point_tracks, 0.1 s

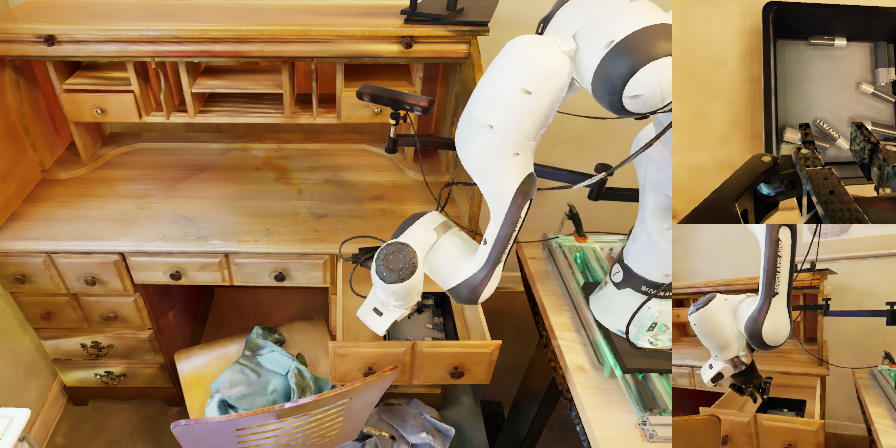R 145 201 1060, 14 42 90, 99 -10 -11, 30. Camera 788, 0 -77 -63
0: (400.2, 299.6, 0.952)
1: (390.0, 315.5, 1.062)
2: (412.6, 313.6, 1.057)

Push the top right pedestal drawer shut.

0: (417.6, 298.7, 0.929)
1: (404.0, 314.5, 1.039)
2: (427.0, 313.1, 1.035)
